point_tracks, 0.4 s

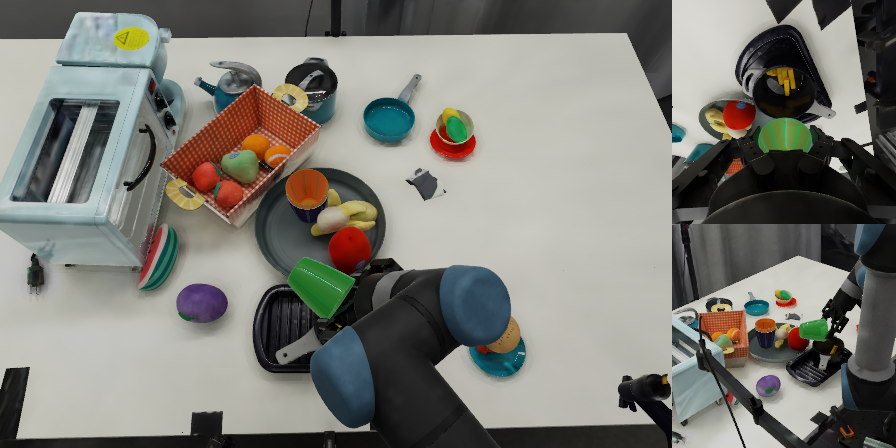R 7 117 689, -44 14 89, -57 72 -40, 76. Camera 811, 0 -46 -89
0: (383.1, 302.6, 0.582)
1: (358.4, 277.4, 0.708)
2: (322.4, 327.6, 0.670)

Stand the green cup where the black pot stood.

0: (405.1, 198.2, 0.588)
1: (413.5, 233.6, 0.698)
2: (392.8, 259.7, 0.676)
